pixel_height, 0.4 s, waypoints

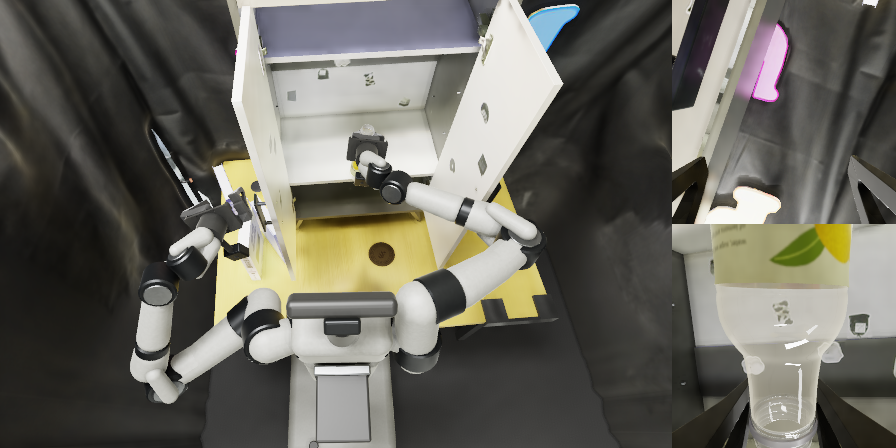R 79 800 713, 6 34 94, -99 -7 9, 38. L -257 709 451, 0 37 93, -93 35 -14, 89. Camera 1321, -1 88 48, 100 1 0

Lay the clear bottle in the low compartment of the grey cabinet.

R368150482478497522495 L224198607498501499460
